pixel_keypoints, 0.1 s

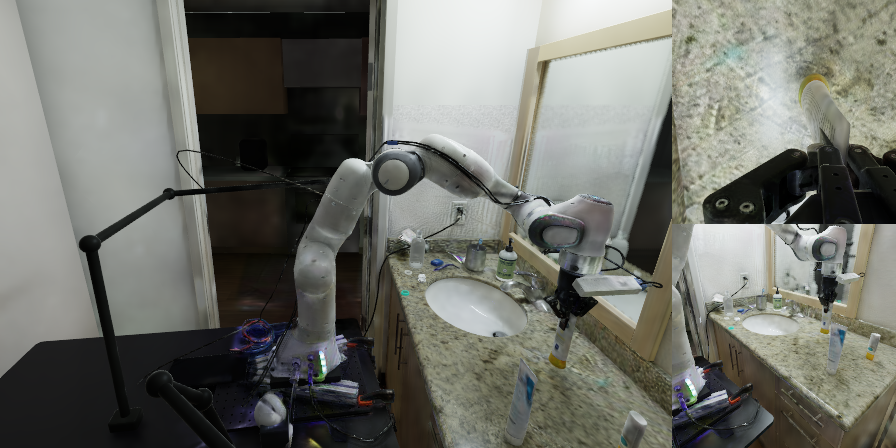R 603 266 913, 3 94 33, -100 4 -2, 3. Camera 704, 0 -95 -33

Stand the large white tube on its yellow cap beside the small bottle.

R747595453738658455733659455
